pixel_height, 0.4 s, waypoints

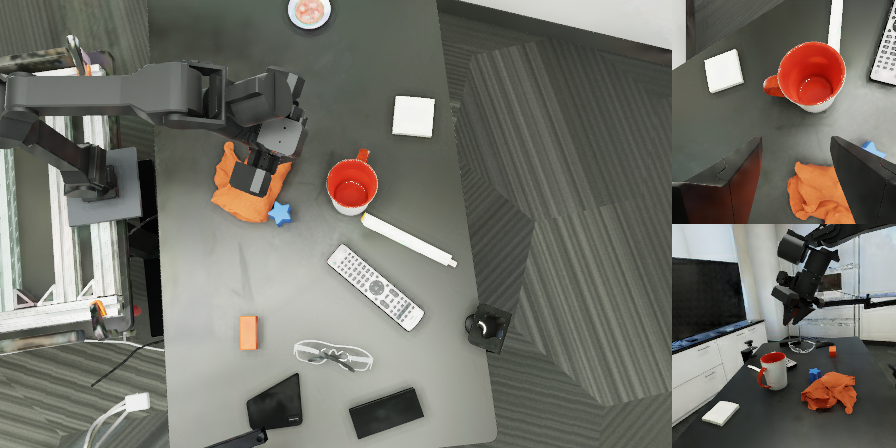R -65 883 285, 53 85 2, -33 23 -92, 41. Camera 1125, 0 98 18, 100 0 0

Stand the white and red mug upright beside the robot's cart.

R316171191523555536501
